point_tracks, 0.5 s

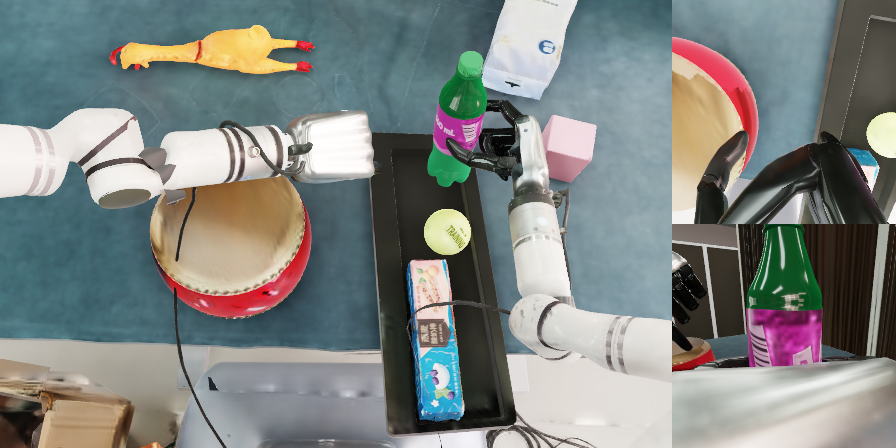R 173 -132 854, -84 -54 10, 53 -74 41, 60, tips -19 86 128, -31 137 143, -31 76 88, -43 82 70, -59 83 58. L -4 -70 824, -1 44 90, 99 -12 7, 60, tips 28 85 126, 48 135 141, 41 79 87, 54 83 72, 65 79 56. Camera 863, 0 -45 -89
0: (538.5, 174.0, 0.843)
1: (449.1, 147.3, 0.838)
2: (475.1, 107.8, 0.871)
3: (-0.019, 0.086, 0.128)
4: (-0.031, 0.137, 0.143)
5: (-0.031, 0.076, 0.088)
6: (-0.043, 0.082, 0.070)
7: (-0.059, 0.083, 0.058)
10: (333.7, 117.4, 0.716)
11: (363.0, 167.7, 0.827)
12: (303.0, 174.8, 0.821)
13: (0.028, 0.085, 0.126)
14: (0.048, 0.135, 0.141)
15: (0.041, 0.079, 0.087)
16: (0.054, 0.083, 0.072)
17: (0.065, 0.079, 0.056)

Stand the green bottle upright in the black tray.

0: (525.4, 177.1, 0.859)
1: (440.9, 147.0, 0.851)
2: (461.7, 113.9, 0.877)
10: (333.6, 117.7, 0.716)
11: (362.1, 168.0, 0.827)
12: (303.8, 174.8, 0.821)
